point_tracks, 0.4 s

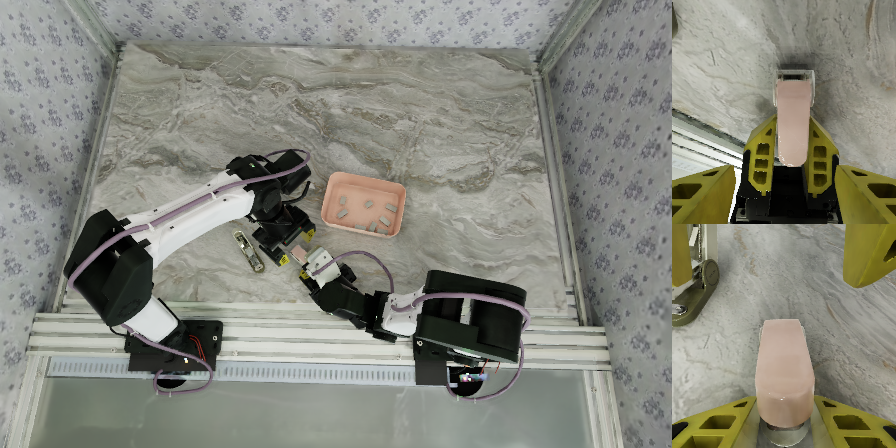R -54 94 906, -59 -44 68, 72 -66 21, 26. L -85 51 853, 28 56 78, 69 -68 25, 52. Camera 909, 0 -31 -95
0: (344.4, 296.1, 0.824)
1: (304.2, 273.1, 0.901)
2: (319.5, 259.0, 0.910)
10: (272.7, 215.3, 0.759)
11: (307.7, 236.5, 0.861)
12: (283.3, 260.5, 0.844)

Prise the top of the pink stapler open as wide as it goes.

0: (344.1, 296.2, 0.823)
1: (307.9, 268.9, 0.901)
2: (314.5, 262.8, 0.906)
10: (276.4, 218.9, 0.772)
11: (312.5, 240.3, 0.871)
12: (288.4, 264.4, 0.853)
